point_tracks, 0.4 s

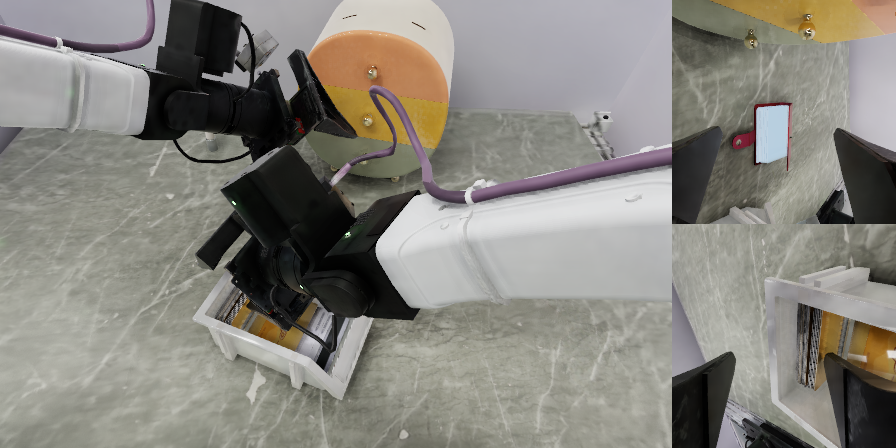R -120 64 496, -49 3 87, 65 67 35, 75. L -17 -104 571, 71 -4 71, 64 -40 -66, 92. Camera 501, 3 -66 -75
0: (271.0, 289.1, 0.392)
1: (203.2, 251.9, 0.479)
2: (263.1, 302.8, 0.513)
10: (247.4, 137.9, 0.486)
11: (350.5, 124.7, 0.534)
12: (299.1, 167.4, 0.608)

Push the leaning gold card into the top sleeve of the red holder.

0: (265.4, 292.2, 0.391)
1: (201.8, 255.9, 0.482)
2: (262.8, 306.4, 0.512)
10: (248.1, 139.5, 0.488)
11: (350.7, 126.6, 0.537)
12: (299.0, 169.2, 0.610)
